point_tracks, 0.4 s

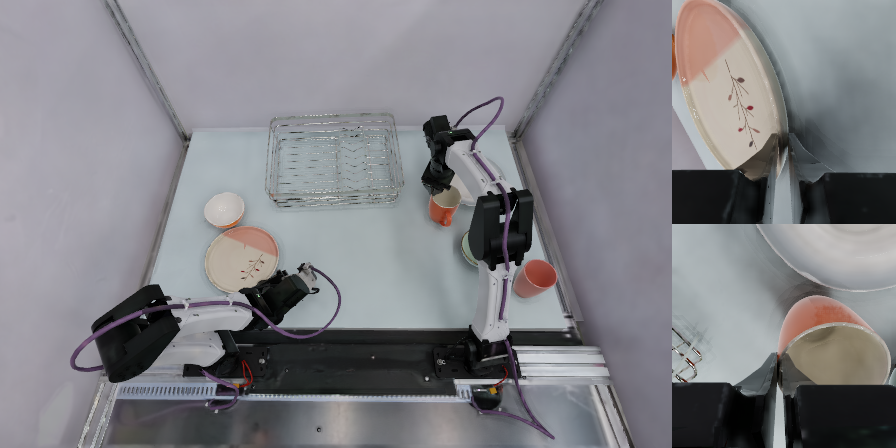R 280 -96 1053, 22 20 96, 86 42 -28, 4. L -195 163 1003, -11 -29 95, 47 83 31, 9. Camera 955, -2 -52 -86
0: (435.8, 176.6, 0.938)
1: (430.1, 188.7, 1.056)
2: (437.9, 192.0, 1.050)
10: (260.2, 306.4, 0.889)
11: (266.9, 288.2, 1.007)
12: (261.3, 280.0, 0.999)

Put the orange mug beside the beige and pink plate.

0: (435.7, 176.4, 0.939)
1: (430.6, 188.9, 1.056)
2: (437.2, 191.6, 1.050)
10: (266.6, 316.8, 0.852)
11: (272.2, 292.9, 0.968)
12: (268.6, 287.0, 0.960)
